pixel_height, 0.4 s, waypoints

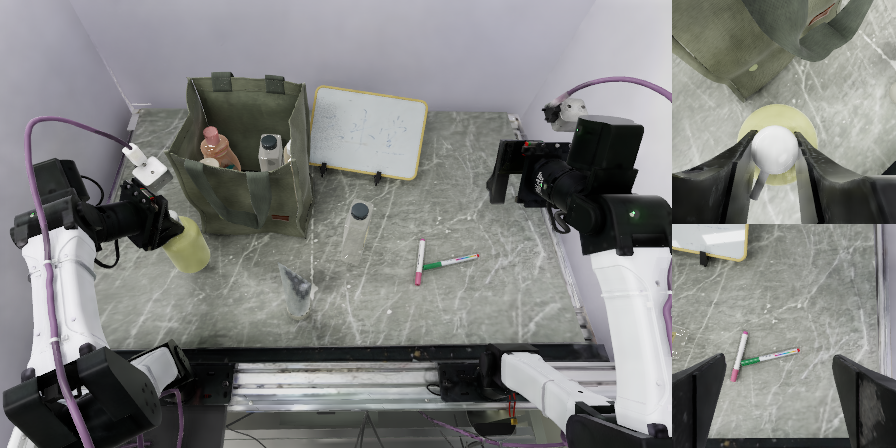R 330 533 410, -3 57 82, 100 0 3, 88. L -280 642 381, 54 57 61, 75 0 -66, 30. Camera 852, 3 86 51, 100 -4 0

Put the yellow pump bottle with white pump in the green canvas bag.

R516181320500500500499 L158219218498461503470
